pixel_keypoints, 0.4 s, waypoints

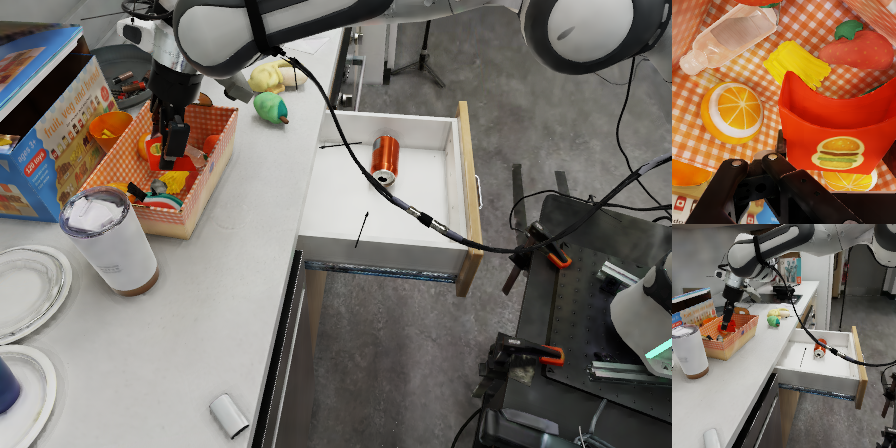R -293 -119 766, -38 72 58, 42 70 -58, 70. Camera 809, 0 -64 -77

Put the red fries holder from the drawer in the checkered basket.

R337327546323402526327428558
